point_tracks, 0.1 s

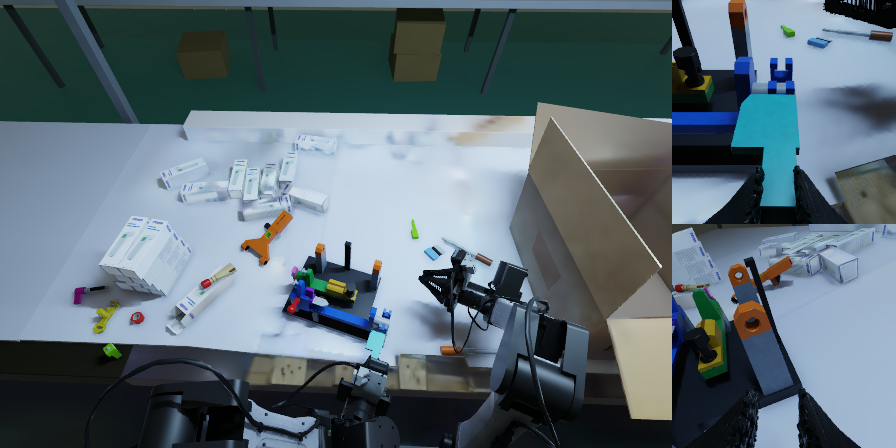R 221 131 847, -83 -30 48, 56 -46 68, 22. L 80 298 740, 33 -53 78, 94 27 -21, 16. Camera 872, -1 -62 -78
0: (475.3, 296.7, 0.790)
1: (422.3, 282.0, 0.833)
2: (429.0, 272.3, 0.862)
10: (357.6, 416.9, 0.646)
11: (381.0, 365.7, 0.736)
12: (365.1, 359.8, 0.743)

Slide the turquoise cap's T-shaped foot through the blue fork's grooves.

0: (475.2, 296.8, 0.790)
1: (422.3, 281.9, 0.833)
2: (428.8, 272.4, 0.861)
10: (357.9, 416.0, 0.648)
11: (377.7, 363.6, 0.739)
12: (368.8, 360.3, 0.743)
